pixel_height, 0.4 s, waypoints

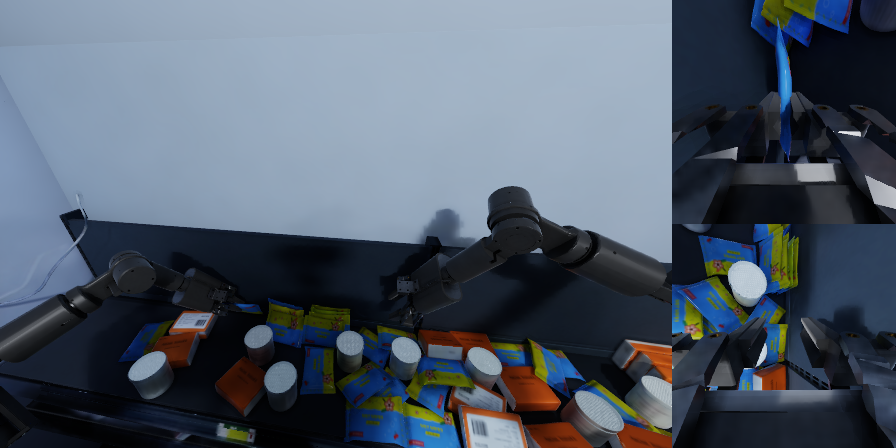R 154 448 433, -32 85 42, 12 -41 91, 38. L -321 578 559, 40 81 43, -12 51 -85, 8. Base. Camera 653, 0 44 90, 100 -1 0

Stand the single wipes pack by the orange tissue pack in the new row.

R395307205500500500502 L235303090500500500492
